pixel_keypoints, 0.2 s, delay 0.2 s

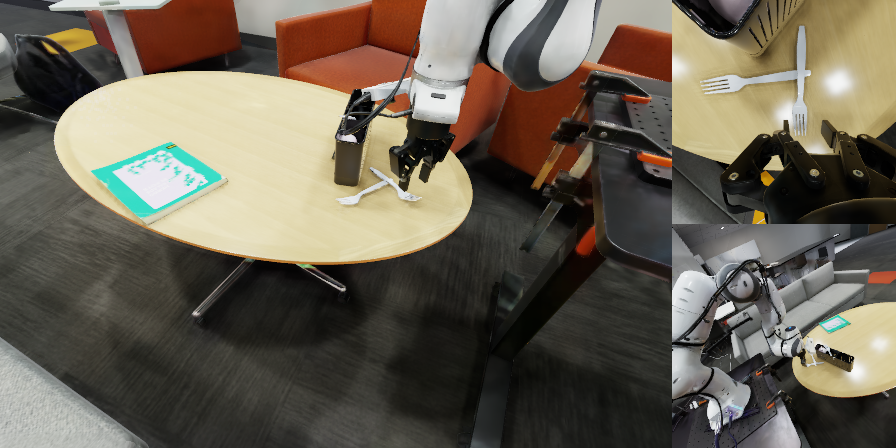R 156 -87 658, -3 69 72, 85 -36 38, 49. Camera 443, 2 -72 -70

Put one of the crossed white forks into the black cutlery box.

R587359512562446513585431510
